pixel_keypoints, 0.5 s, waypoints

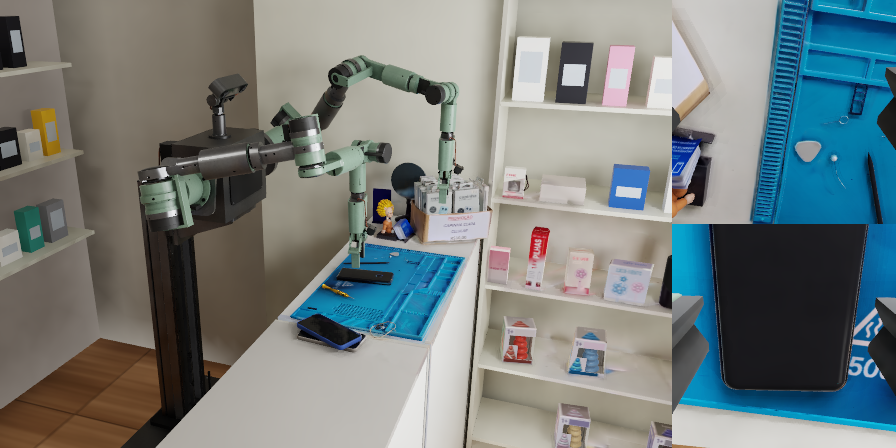R 65 107 1892, 2 94 34, -22 33 -92, 61. L 336 -79 2007, 0 94 34, -24 33 -92, 73. Camera 804, 0 -94 -34

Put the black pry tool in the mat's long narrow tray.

R528486546526533547528550543 L609407500606470498608455502
